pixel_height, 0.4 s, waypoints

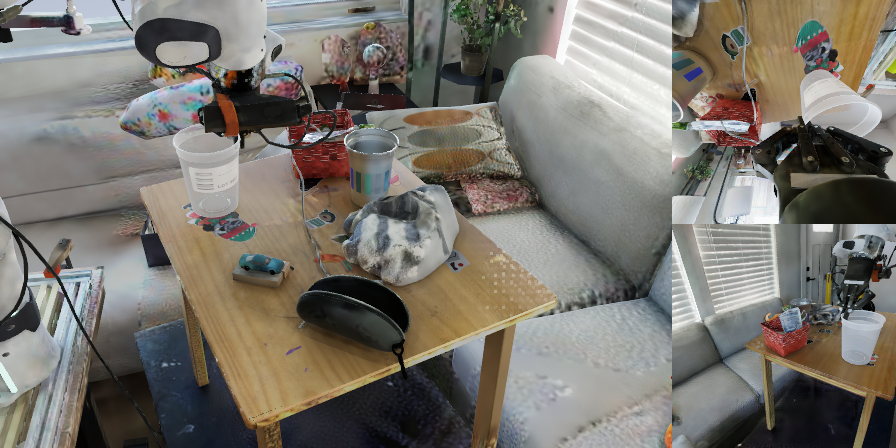R -170 521 981, -11 91 41, -97 -1 -24, 6. Camera 647, 0 58 81, 100 0 0

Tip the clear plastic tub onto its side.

R238141127501501499494
